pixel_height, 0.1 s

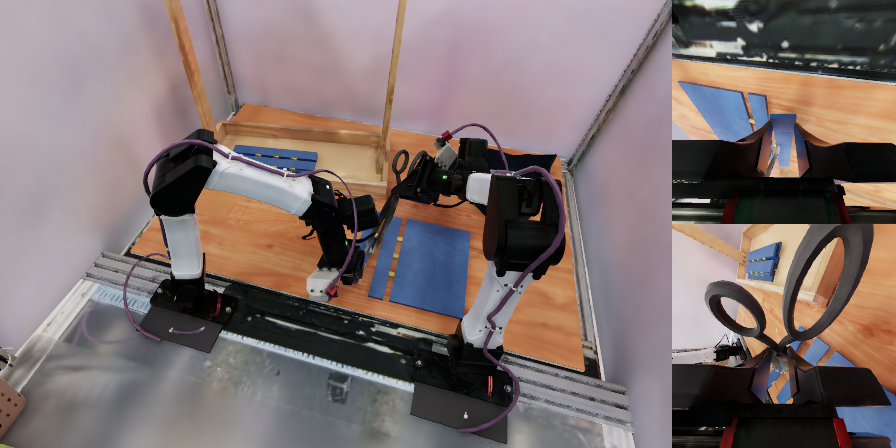R 159 689 681, -70 42 57, 63 74 22, 25. L 35 764 482, 23 94 -26, -92 29 25, 35. Camera 810, 0 77 64, 100 0 0

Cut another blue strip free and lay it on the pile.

R407186140498499502475 L352275047500500500485
